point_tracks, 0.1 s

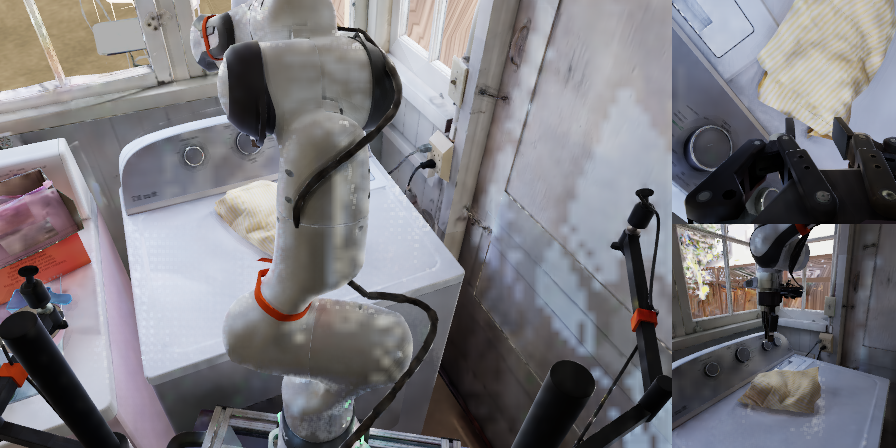R -182 -204 1186, -6 74 67, -21 64 -74, 39. Camera 892, 0 -73 -68
0: (256.8, 91.6, 1.106)
1: (263.1, 131.8, 1.208)
2: (255.0, 144.7, 1.164)

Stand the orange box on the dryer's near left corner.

0: (236.9, 89.2, 1.084)
1: (244.9, 128.9, 1.189)
2: (233.8, 142.4, 1.146)
